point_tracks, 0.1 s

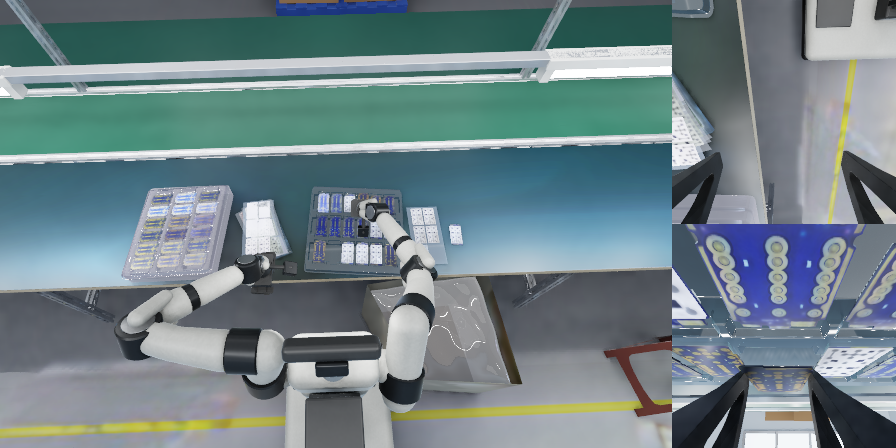R 111 -69 1440, 4 -11 99, -100 -3 4, 43. L -226 184 1171, 3 49 87, 2 87 -49, 89. Camera 1264, -1 -48 -87
0: (364.5, 209.2, 1.321)
1: (371.1, 207.3, 1.439)
2: (355.5, 206.8, 1.441)
10: (259.8, 265.5, 1.067)
11: (266.3, 295.6, 1.145)
12: (268.8, 264.3, 1.198)

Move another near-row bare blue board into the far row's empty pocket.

0: (364.3, 208.3, 1.321)
1: (370.3, 206.8, 1.439)
2: (355.7, 206.2, 1.441)
10: (259.8, 265.5, 1.067)
11: (266.2, 295.6, 1.145)
12: (268.8, 264.3, 1.198)
